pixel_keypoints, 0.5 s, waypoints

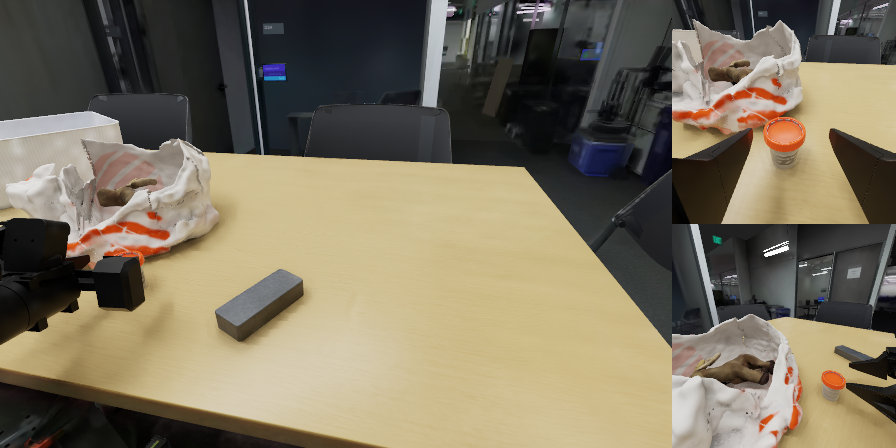R -320 53 493, 10 -24 97, 100 2 -10, 71. Camera 339, -2 -89 -45

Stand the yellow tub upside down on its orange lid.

R205633543250567529307570532
